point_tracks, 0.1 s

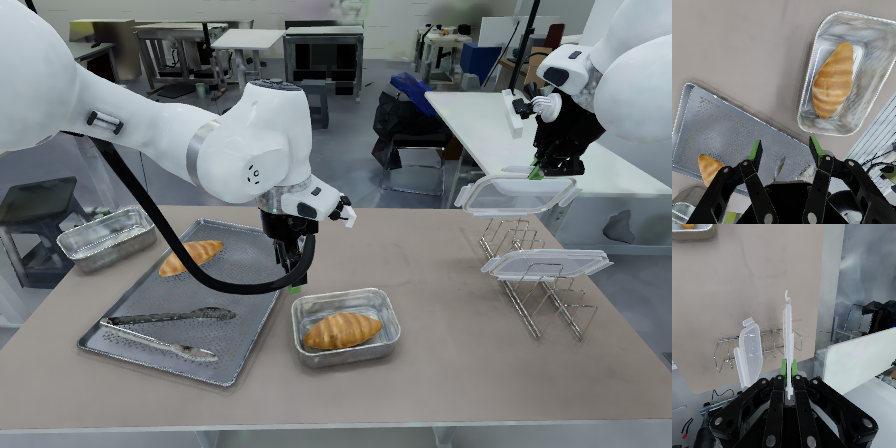R 363 -96 616, -1 48 88, -1 -88 48, 6. L -92 97 643, -3 80 59, 39 56 -73, 78. Camera 559, 3 -81 -59
0: (579.0, 121.8, 0.511)
1: (538.9, 177.0, 0.610)
2: (534.7, 165.5, 0.622)
10: (283.8, 224.1, 0.571)
11: (295.2, 293.4, 0.607)
12: (280.4, 258.8, 0.678)

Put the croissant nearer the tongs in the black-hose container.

0: (552.2, 134.4, 0.485)
1: (512.3, 185.5, 0.589)
2: (509.5, 175.8, 0.597)
10: (253.1, 213.3, 0.597)
11: (269.1, 279.5, 0.634)
12: (252.2, 249.1, 0.702)
